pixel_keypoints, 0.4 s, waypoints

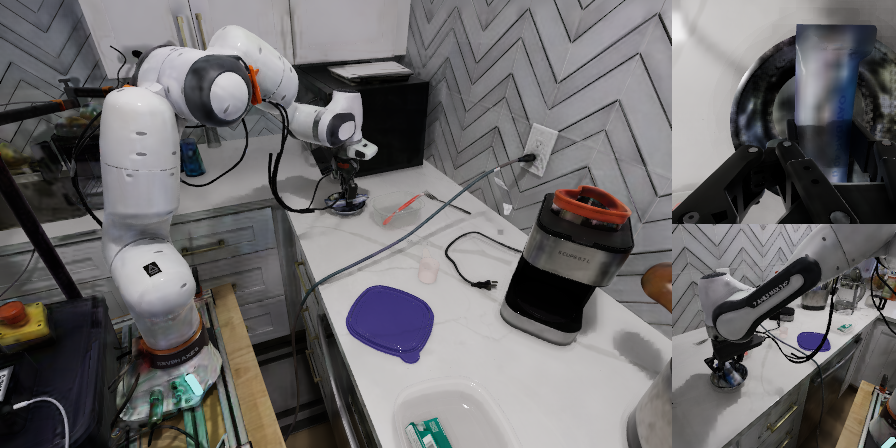R 37 -76 1083, 2 82 57, -24 -55 80, 42. Camera 592, -2 -82 -57

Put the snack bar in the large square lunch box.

R512404485514461492510451481
